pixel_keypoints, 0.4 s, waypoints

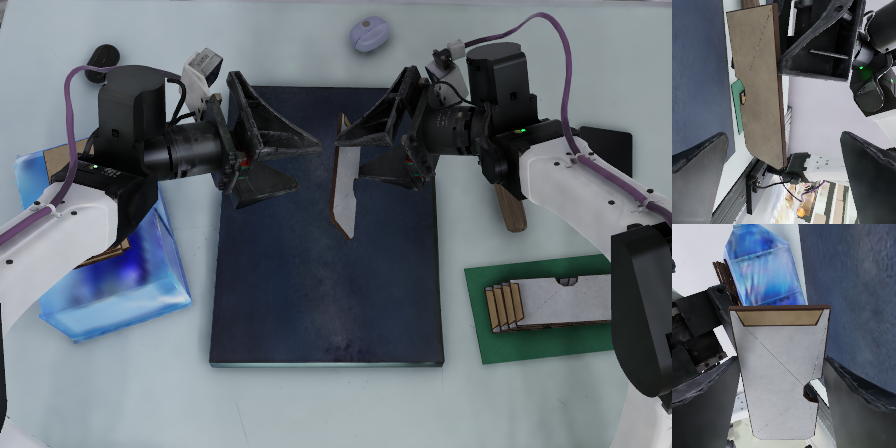R 26 -88 843, -86 -9 51, 40 51 76, 62. L -44 -72 785, 88 -20 44, 33 -42 -85, 84. Camera 880, 0 -39 -92

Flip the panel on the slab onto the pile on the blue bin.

R618390468511334430518386435 L360451492470372452464440466
